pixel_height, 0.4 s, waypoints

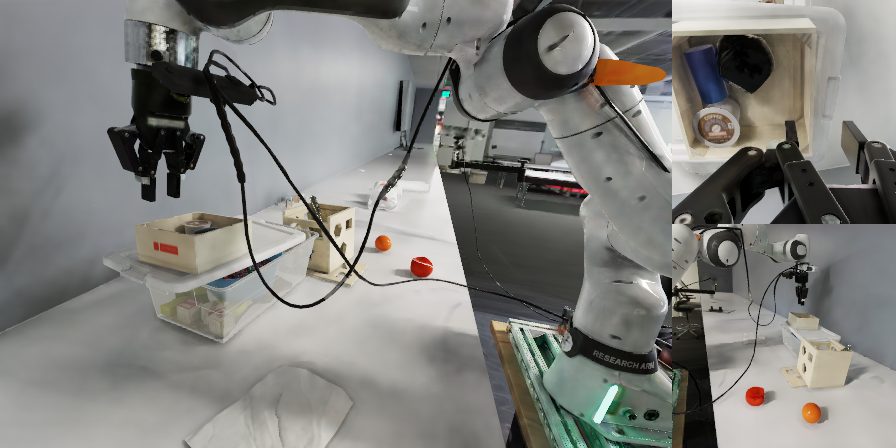R -255 118 487, -9 100 1, -43 -3 -90, 37. Camera 362, 2 29 96, 100 -8 0

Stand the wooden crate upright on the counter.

R169232181499498501499
